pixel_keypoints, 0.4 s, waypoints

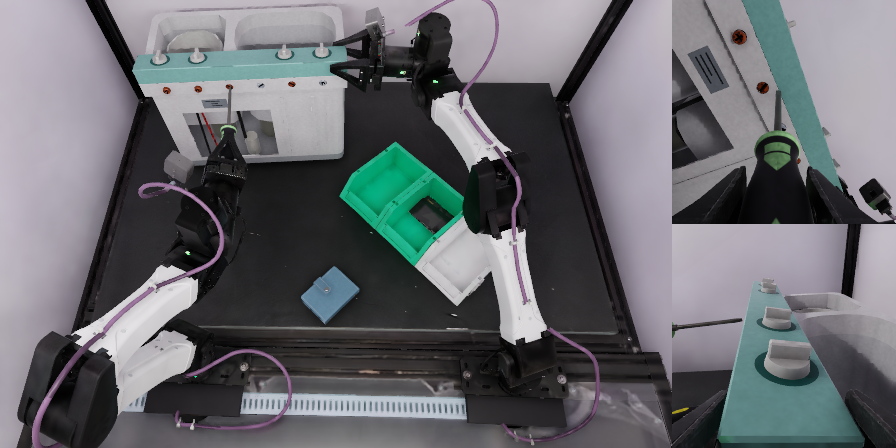R 4 -325 905, -100 -8 2, 8 -87 48, 57. L -197 -139 838, 0 -90 44, 38 -41 -83, 31. Camera 955, -1 -47 -88

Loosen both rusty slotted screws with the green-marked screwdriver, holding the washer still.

R563259500500271502504233499 L386476510401390538381395496
